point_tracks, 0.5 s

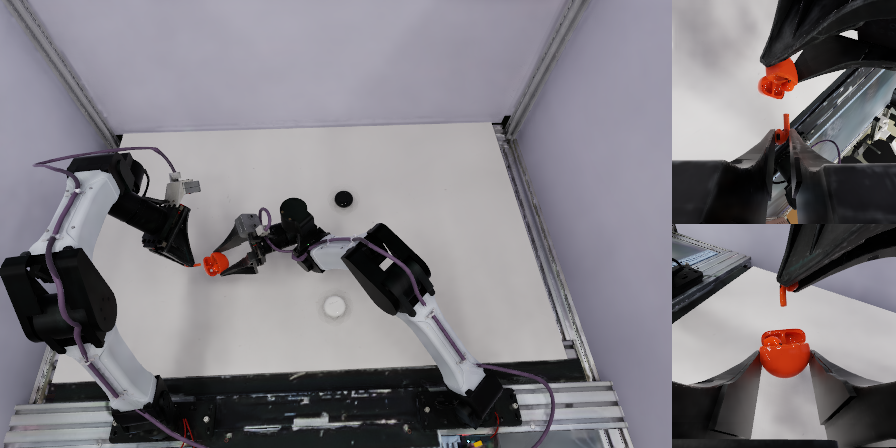R -251 82 898, -92 32 -23, -38 -87 30, 49. L -308 71 847, 58 47 66, 75 0 -66, 14. Camera 918, 0 -50 -86
0: (274.2, 243.4, 0.926)
1: (226.8, 275.6, 0.888)
2: (217.6, 247.1, 0.909)
10: (134.9, 231.7, 0.767)
11: (191.7, 258.8, 0.836)
12: (183.3, 257.9, 0.858)

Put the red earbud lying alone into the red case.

0: (274.1, 246.3, 0.927)
1: (224.5, 271.0, 0.895)
2: (220.6, 260.1, 0.903)
10: (139.3, 232.4, 0.776)
11: (193.4, 259.6, 0.847)
12: (188.5, 259.3, 0.861)
